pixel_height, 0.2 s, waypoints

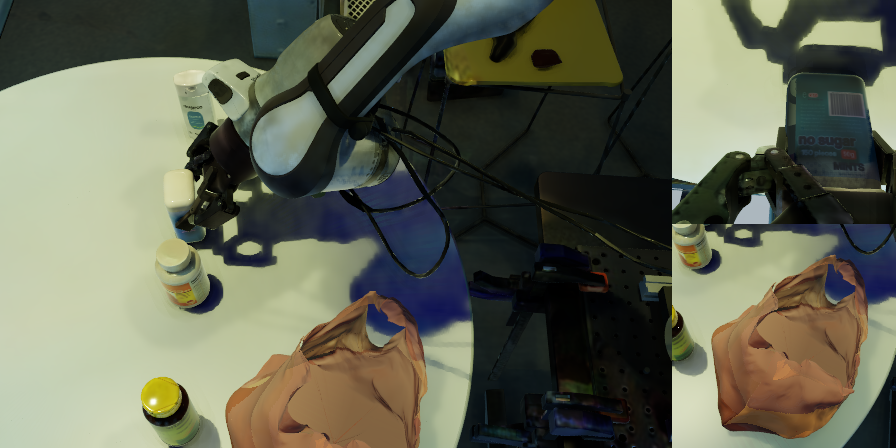R -200 761 523, -66 74 -13, 20 0 -98, 58. Camera 815, 0 84 54, 100 0 0

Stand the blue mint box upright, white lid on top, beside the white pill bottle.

R186207052500500500519
